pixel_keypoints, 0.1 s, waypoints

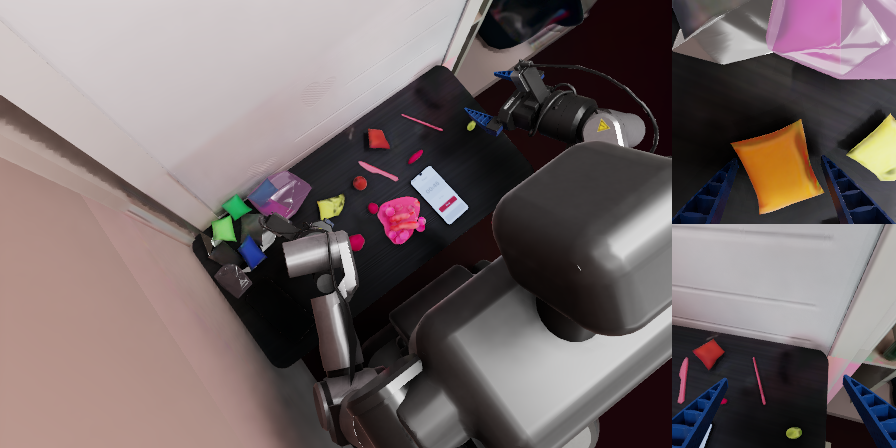R 315 -276 1112, -64 -41 65, 63 -76 15, 101. L -56 47 1235, -12 -3 99, 49 -87 4, 70. Camera 1243, 0 -16 -99

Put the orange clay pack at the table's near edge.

L481536500479523499474535501
